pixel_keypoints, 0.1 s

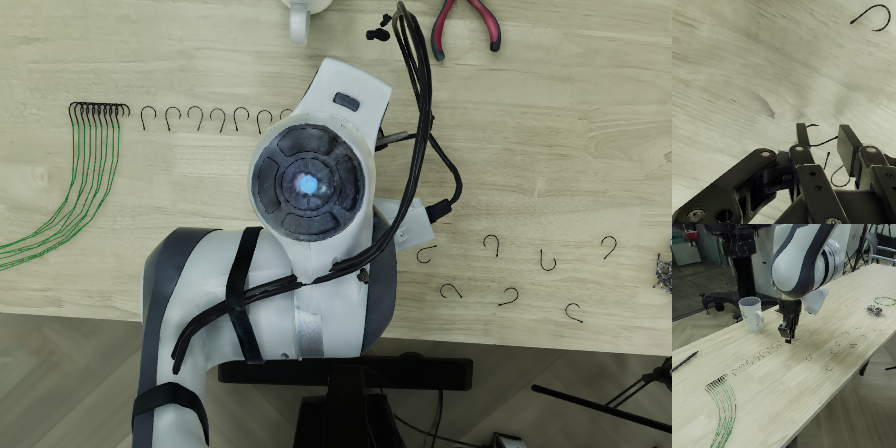R -14 -80 709, 1 -16 99, -93 36 7, 28. Camera 751, -2 15 -99

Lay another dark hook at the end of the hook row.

R490364497501357498486371497
